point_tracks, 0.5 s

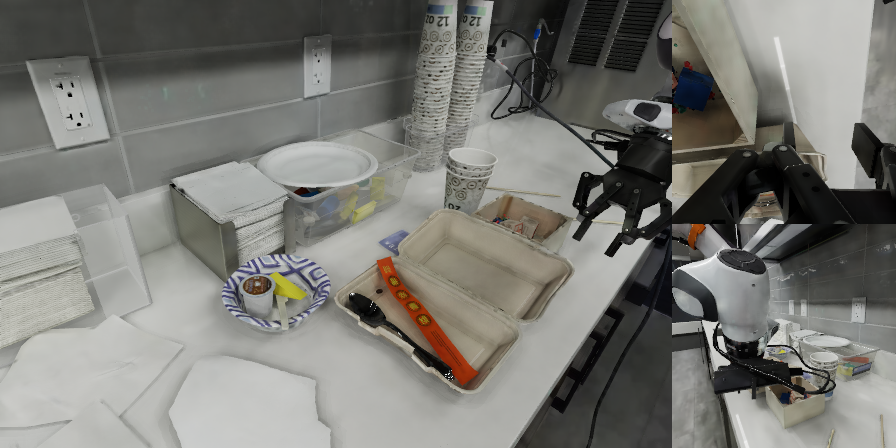R 399 28 614, -44 87 22, 52 45 -72, 46. Camera 422, 4 -85 -53
0: (643.0, 172.4, 0.587)
1: (574.5, 232.2, 0.638)
2: (617.3, 253.1, 0.590)

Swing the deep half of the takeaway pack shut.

0: (631.4, 208.0, 0.585)
1: (560.5, 263.1, 0.629)
2: (602.7, 287.5, 0.582)
